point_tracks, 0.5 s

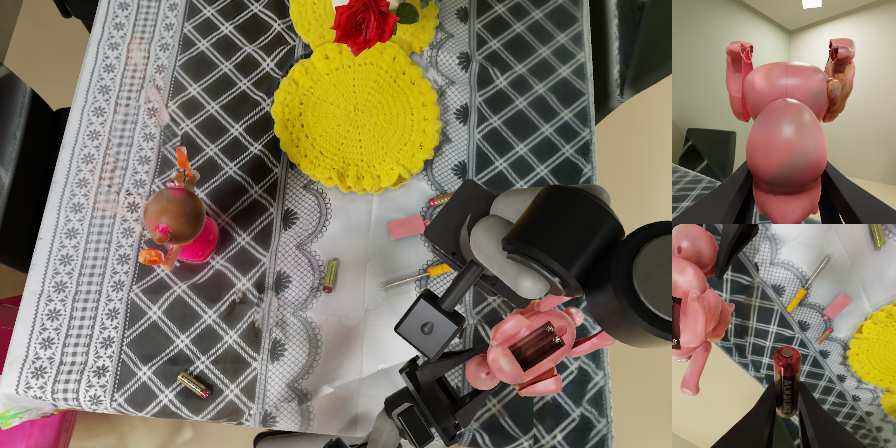R 140 35 525, 10 22 97, -77 -60 22, 13. L 181 165 624, 77 -58 -27, 54 82 -21, 36. Base. Camera 804, 5 -28 -96
0: (501.8, 234.4, 0.408)
1: (491.7, 269.4, 0.521)
2: (464.0, 248.6, 0.528)
10: (407.5, 413.0, 0.657)
11: (504.1, 385.3, 0.618)
12: (475.7, 343.7, 0.630)
base: (0.000, 0.000, 0.000)

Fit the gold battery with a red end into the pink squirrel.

0: (555.8, 273.4, 0.389)
1: (540.2, 306.0, 0.498)
2: (524.2, 290.3, 0.505)
10: (407.4, 413.0, 0.657)
11: (494.8, 371.7, 0.622)
12: (484.7, 356.9, 0.626)
